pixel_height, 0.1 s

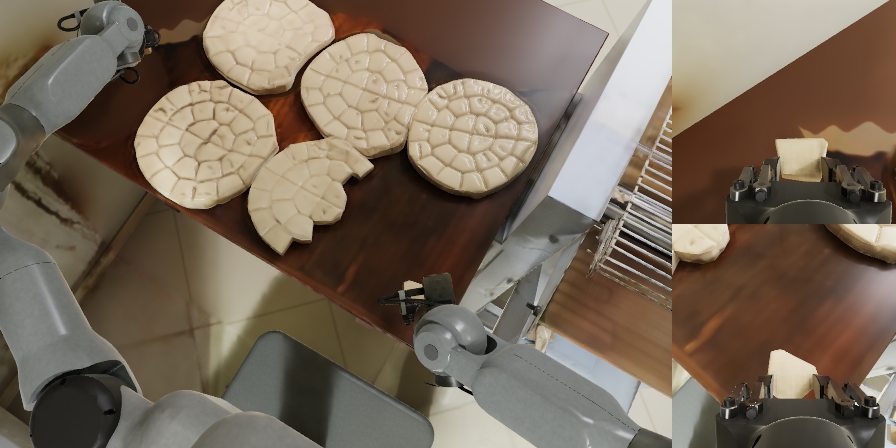R 152 1150 233, -2 92 39, 98 -4 17, 42. L -413 1140 762, -18 84 51, 94 0 34, 45. Camera 1217, 0 95 31, 100 0 0

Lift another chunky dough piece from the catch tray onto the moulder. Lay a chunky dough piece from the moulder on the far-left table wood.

R415292068499494499498 L137044077500500500499
